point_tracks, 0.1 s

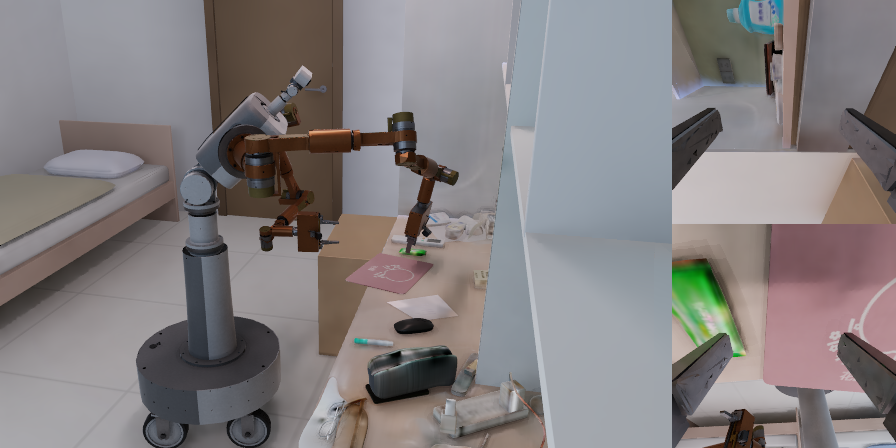R 261 74 2126, -19 89 41, -36 32 -88, 65. L -1 33 2418, 100 2 -7, 0 94 34, 72. Base. Camera 861, 0 -94 -34
0: (419.6, 214.3, 2.077)
1: (414.1, 241.1, 2.163)
2: (408.0, 249.8, 2.088)
10: (305.6, 231.8, 2.427)
11: (335.8, 243.4, 2.433)
12: (335.7, 221.4, 2.402)
base: (0.000, 0.000, 0.000)

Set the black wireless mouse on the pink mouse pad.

10: (305.6, 231.8, 2.427)
11: (335.8, 243.3, 2.433)
12: (335.7, 221.5, 2.402)
base: (0.001, -0.005, -0.020)
